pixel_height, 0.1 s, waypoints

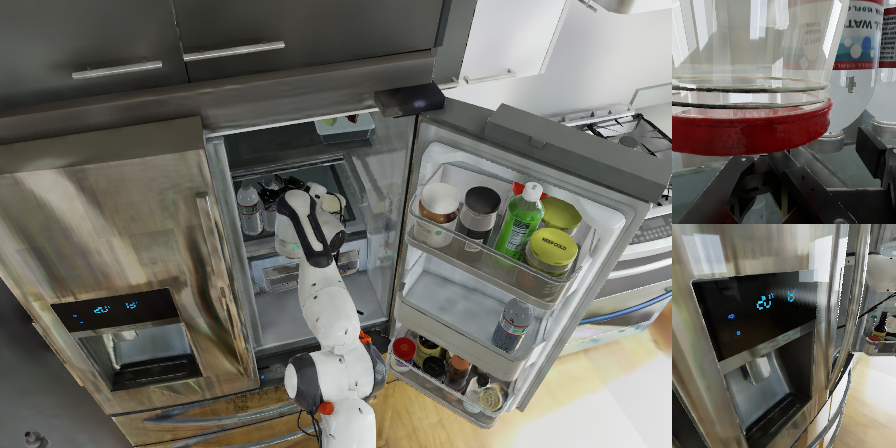R -200 1041 1152, -60 10 79, -80 0 -60, 56. Camera 1235, 0 73 69, 100 0 0

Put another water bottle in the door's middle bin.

R268181196499500500501
